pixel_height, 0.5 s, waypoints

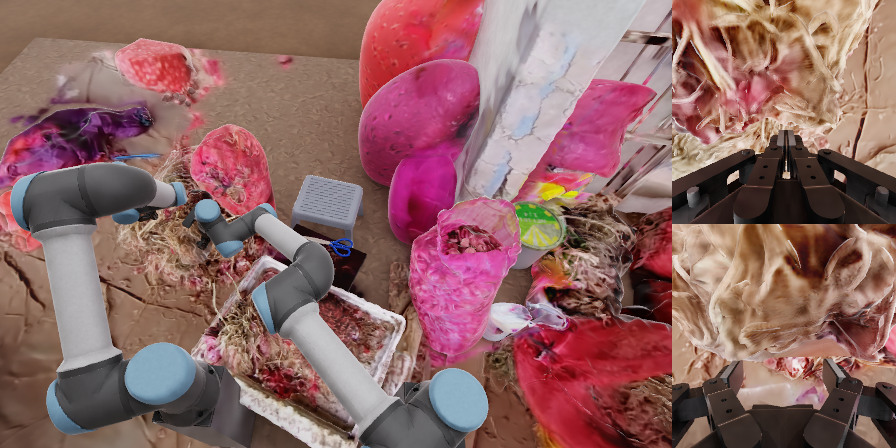R -444 1263 801, -22 94 25, 43 -13 89, 70. L -661 1213 862, 1 99 12, -32 12 -94, 1. Camera 1630, 2 82 57, 100 -3 0

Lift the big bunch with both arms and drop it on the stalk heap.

R208236374503499502501 L156218407497501498499
